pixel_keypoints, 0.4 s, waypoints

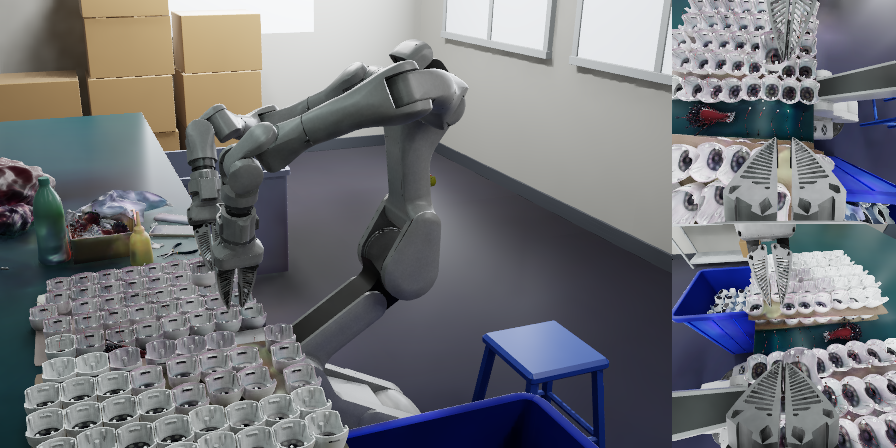R -286 105 1743, 15 96 -23, -97 10 -24, 3. L -219 167 1586, -11 82 56, 92 -14 38, 23. Base. Camera 847, 0 -94 -34

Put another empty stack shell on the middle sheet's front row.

R375496486384568485377570486 L399580436413648437389652440 B500500500
